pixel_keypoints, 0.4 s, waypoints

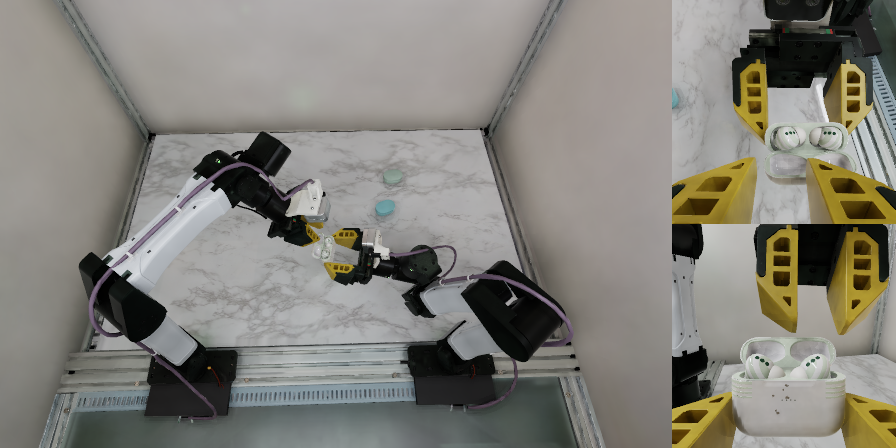R -12 59 786, -97 -23 -8, 16 -86 48, 58. L -39 17 760, 70 48 53, -18 83 -52, 27. Camera 938, 1 -50 -87

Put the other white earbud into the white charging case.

R547561507492555525495532501 L422468474473520473473493481
